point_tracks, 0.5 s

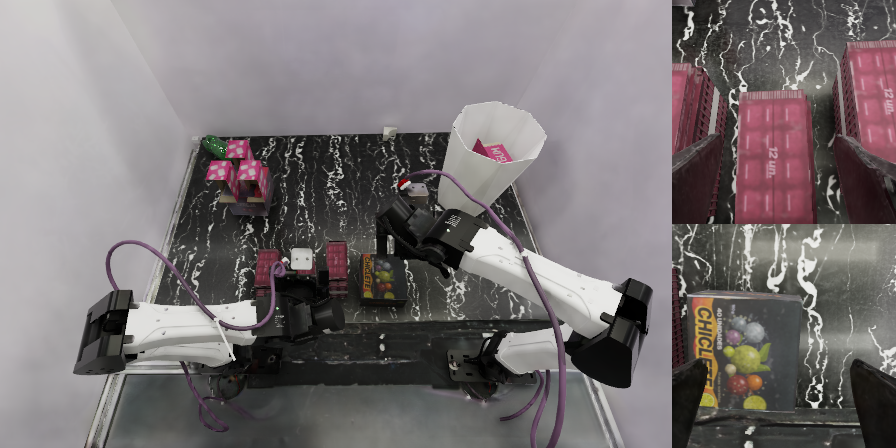R 160 50 738, 2 -11 99, 100 -3 -2, 92. L -80 116 757, -1 -64 77, 100 0 2, 74. Camera 850, -2 -51 -86
0: (415.7, 256.2, 0.619)
1: (380.0, 246.0, 0.739)
2: (427.5, 244.6, 0.737)
10: (299.0, 315.1, 0.665)
11: (322.2, 272.1, 0.758)
12: (283.3, 272.1, 0.756)

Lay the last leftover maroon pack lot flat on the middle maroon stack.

0: (415.7, 256.2, 0.618)
1: (379.8, 246.0, 0.739)
2: (427.7, 244.6, 0.736)
10: (299.3, 287.0, 0.596)
11: (331.5, 256.1, 0.704)
12: (281.7, 254.9, 0.706)
